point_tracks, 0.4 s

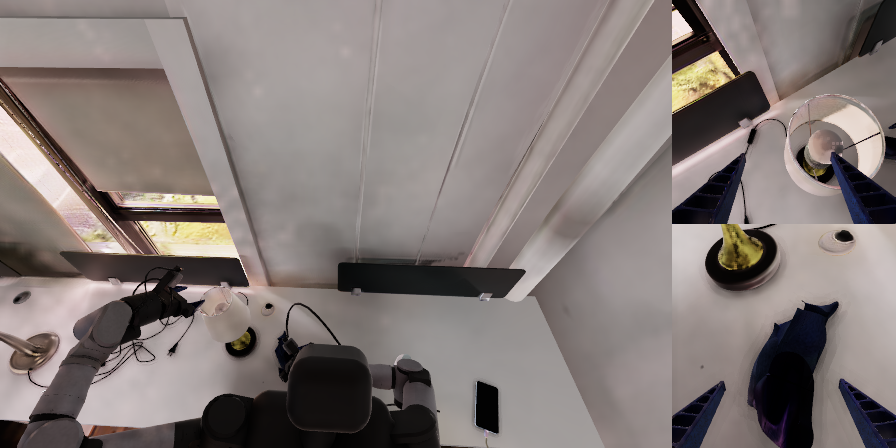R -186 538 1170, -59 18 79, 64 -49 59, 103. L -473 234 970, 33 -4 94, 84 46 -28, 80. Camera 1293, 0 -68 -73
0: (304.9, 364.2, 1.075)
1: (277.9, 370.3, 1.133)
2: (300.5, 346.8, 1.206)
10: (161.3, 305.4, 0.857)
11: (204.5, 302.6, 0.956)
12: (183.2, 286.6, 0.984)

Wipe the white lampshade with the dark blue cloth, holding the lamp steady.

0: (303.9, 364.2, 1.090)
1: (277.3, 370.1, 1.148)
2: (299.7, 346.9, 1.221)
10: (167.6, 305.4, 0.881)
11: (206.1, 300.7, 0.984)
12: (191.4, 289.6, 1.004)
